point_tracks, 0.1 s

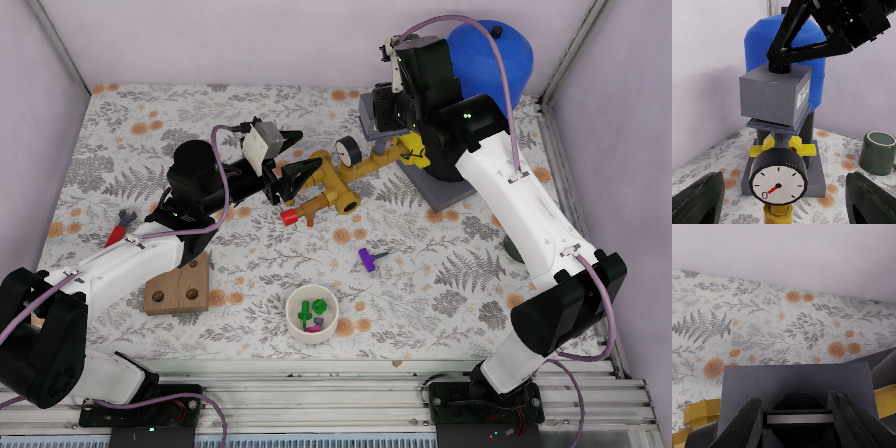R 89 -210 826, -22 -39 89, 97 -20 15, 30. L -50 -120 811, 85 -45 28, 53 75 -40, 59. Camera 956, 4 -49 -87
0: (417.1, 110.3, 0.719)
1: (375.9, 98.6, 0.823)
2: (404.8, 93.6, 0.830)
10: (237.7, 181.5, 0.778)
11: (317.7, 166.8, 0.795)
12: (292.7, 133.0, 0.827)

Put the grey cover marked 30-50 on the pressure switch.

0: (415.8, 113.2, 0.726)
1: (385.0, 102.0, 0.833)
2: (396.5, 99.9, 0.836)
10: (237.7, 181.5, 0.778)
11: (317.8, 167.0, 0.795)
12: (292.6, 132.8, 0.827)
